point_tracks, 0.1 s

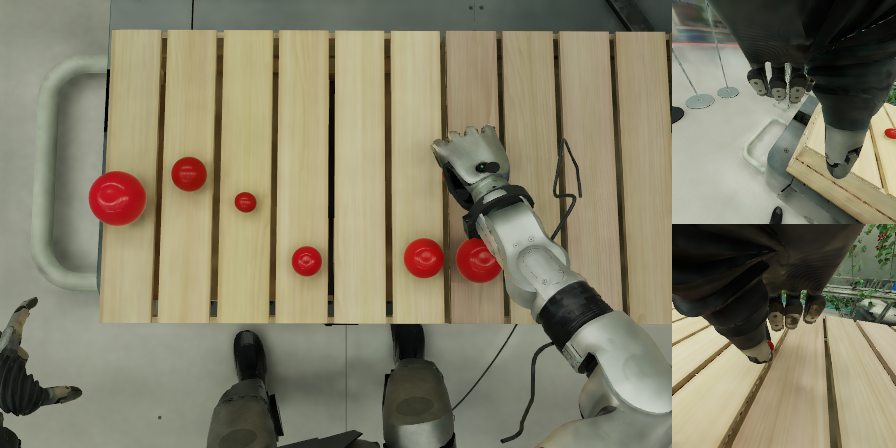R 138 -62 810, -2 15 99, 32 94 -14, 17, tips -6 -87 133, -8 -119 137, 3 -89 86, 15 -87 85, 32 -94 83. L -312 145 716, 41 3 91, -47 -85 24, 93, tips -9 50 135, -13 165 126, 9 88 86, 22 90 84, 38 96 78. Camera 1105, 1 -12 -99
0: (468.9, 148.3, 0.691)
1: (442.4, 160.2, 0.812)
2: (452.7, 187.7, 0.807)
3: (-0.006, -0.087, 0.133)
4: (-0.008, -0.119, 0.137)
5: (0.003, -0.089, 0.086)
6: (0.015, -0.087, 0.085)
7: (0.032, -0.094, 0.083)
10: (-54.6, 377.3, 0.607)
11: (31.7, 311.1, 0.729)
12: (69.5, 404.2, 0.703)
13: (-0.009, 0.050, 0.135)
14: (-0.013, 0.165, 0.126)
15: (0.009, 0.088, 0.086)
16: (0.022, 0.090, 0.084)
17: (0.038, 0.096, 0.078)

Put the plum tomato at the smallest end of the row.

0: (439.9, 156.8, 0.687)
1: (418.4, 169.5, 0.808)
2: (428.2, 192.0, 0.804)
4: (-0.008, -0.120, 0.137)
10: (-54.5, 377.4, 0.607)
11: (31.7, 311.1, 0.729)
12: (69.6, 404.2, 0.703)
